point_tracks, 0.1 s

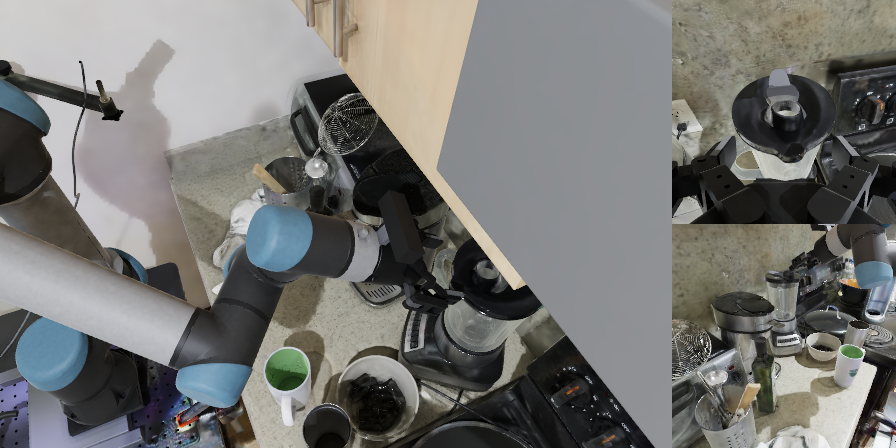R 162 66 698, 82 18 54, 19 80 -56, 85. Camera 997, 0 -59 -81
0: (383.1, 257.1, 0.634)
1: (435.0, 239.6, 0.728)
2: (457.9, 300.9, 0.669)

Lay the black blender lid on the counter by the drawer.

0: (385.6, 259.6, 0.633)
1: (437.6, 241.8, 0.727)
2: (461.7, 302.6, 0.666)
